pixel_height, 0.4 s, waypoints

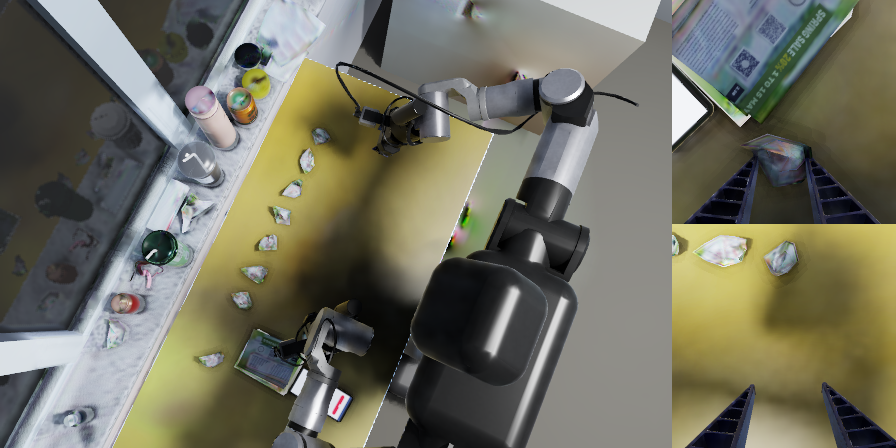R 111 1318 471, -42 90 12, 27 0 96, 57. L -67 1394 -58, -33 94 -11, -30 1 95, 41. Camera 1429, 0 98 18, 100 0 0

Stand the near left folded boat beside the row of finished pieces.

R377138111500500500501 L310339063501500500499
